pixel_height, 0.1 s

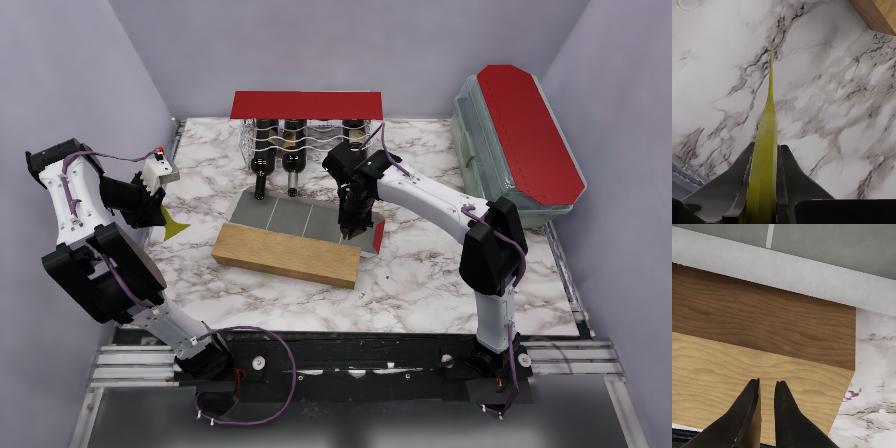R 30 746 395, -16 98 15, 98 17 -4, 8. L -399 682 399, 45 84 30, 62 -5 -78, 7. Camera 852, 0 87 49, 100 0 0

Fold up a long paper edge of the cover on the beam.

R352218132516470516501 L161218170500500500493
